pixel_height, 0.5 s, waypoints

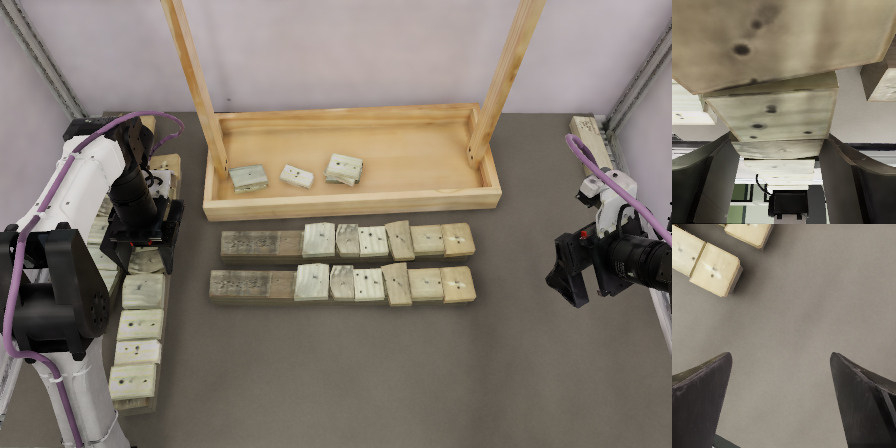R 342 677 328, -35 72 60, 87 0 50, 80. L -318 778 379, 0 98 -17, 100 0 0, 62. Camera 875, -1 86 51, 100 1 0

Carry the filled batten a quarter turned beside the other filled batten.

R574265198500500500501 L146257107501506500459
